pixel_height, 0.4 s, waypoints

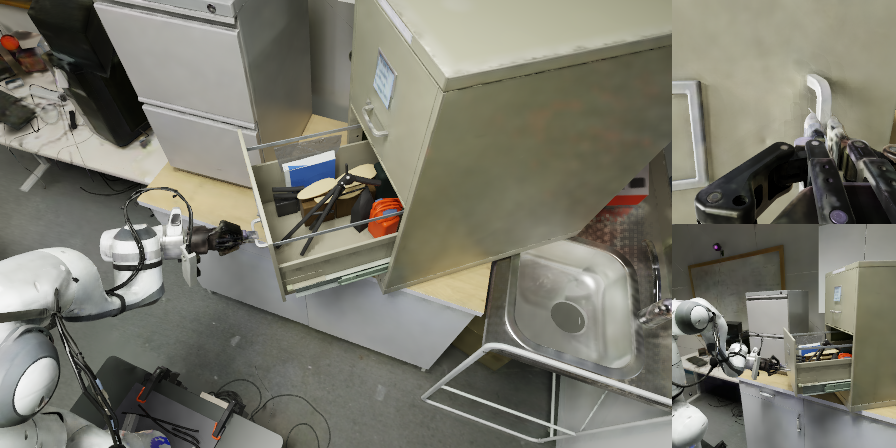R -197 896 549, 93 26 25, -25 96 -8, 12. Camera 1115, 1 83 56, 100 -2 0

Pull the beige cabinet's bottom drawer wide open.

R223244222501496500488
